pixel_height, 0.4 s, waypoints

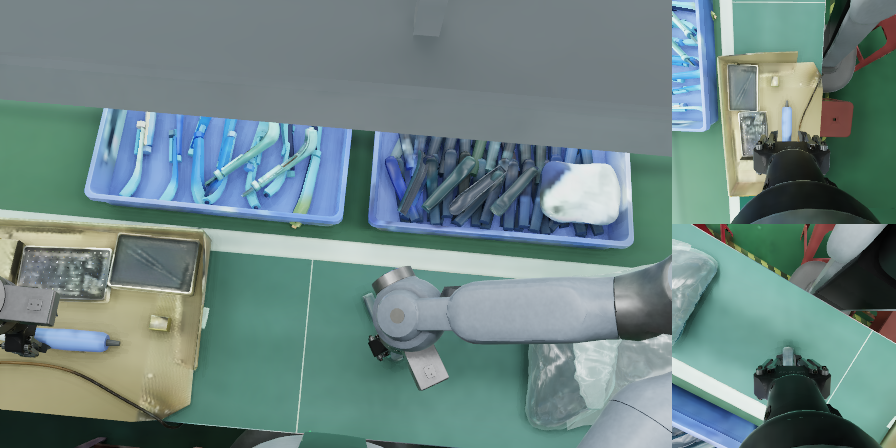R 97 1140 150, 0 100 -1, -91 0 -40, 25. L -443 1028 161, -4 100 0, -8 0 -100, 48. Camera 1154, 0 95 31, 100 0 0

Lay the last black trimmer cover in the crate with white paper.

R395344052500500500475 L050331127500500500501
